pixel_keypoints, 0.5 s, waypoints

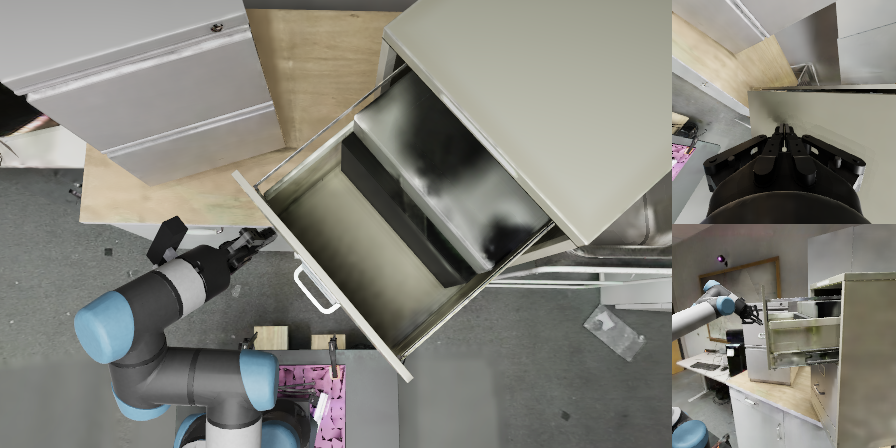R -113 22 840, 59 -37 72, 49 -54 -68, 1. Camera 1414, 0 -17 -99

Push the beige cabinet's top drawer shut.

R426505513475468510480459514
